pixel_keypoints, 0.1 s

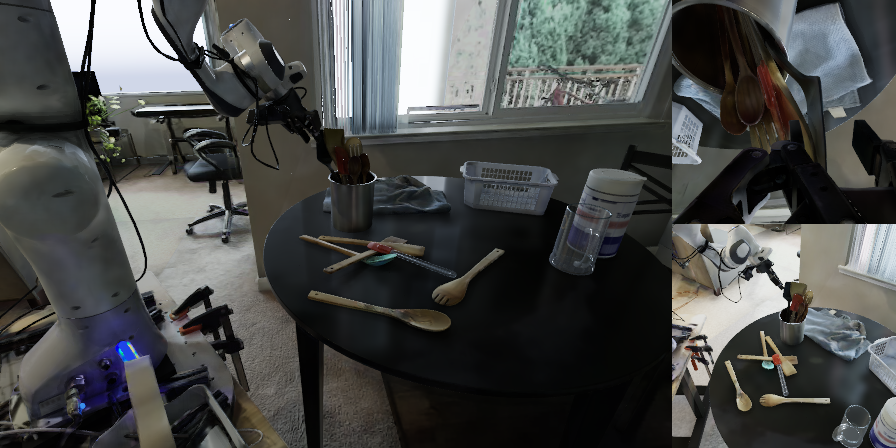R -69 -250 998, 46 54 70, -78 -12 61, 41. Camera 491, -2 -89 -45

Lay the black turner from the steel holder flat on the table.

R458331512487377514473378508
